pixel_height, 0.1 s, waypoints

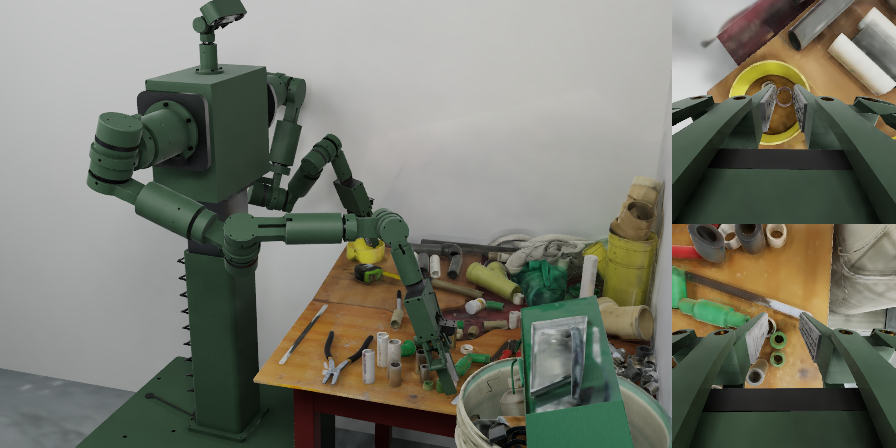R 236 842 1363, 36 93 -9, -25 0 -97, 39. L 104 820 2102, 34 91 23, 57 -1 -82, 22. Camera 871, 0 34 94, 100 0 0

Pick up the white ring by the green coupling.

R450382027500500500502 L371244040500500500494
